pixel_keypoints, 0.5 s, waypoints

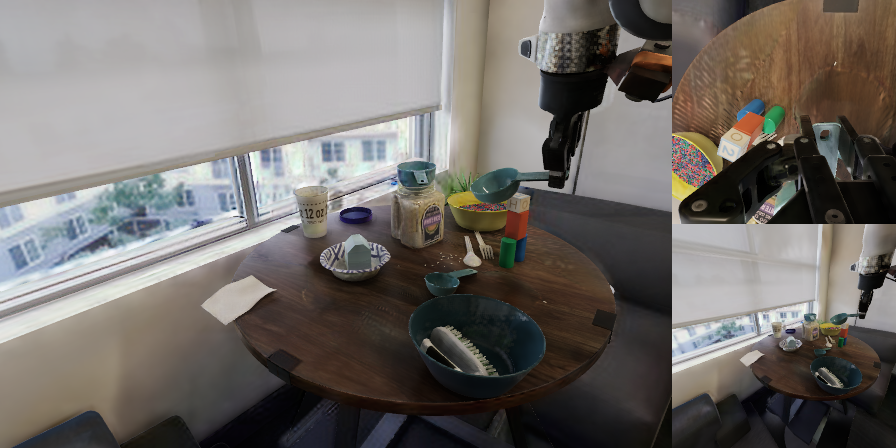R 346 -74 588, 22 79 57, -60 57 -56, 22. Camera 413, -7 -92 -38

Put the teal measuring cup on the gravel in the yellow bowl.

R704297823694387766690390791
